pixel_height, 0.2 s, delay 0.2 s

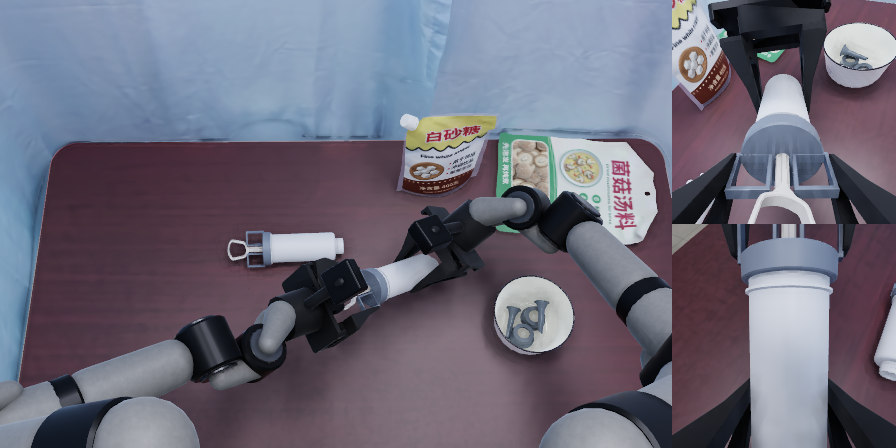R 103 1045 364, -69 60 -41, -51 0 86, 43. L 33 999 324, 75 51 43, 44 11 -89, 56. Camera 1166, 0 92 39, 100 0 0

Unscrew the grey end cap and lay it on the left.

R409274122500500500457 L351294178497498498459
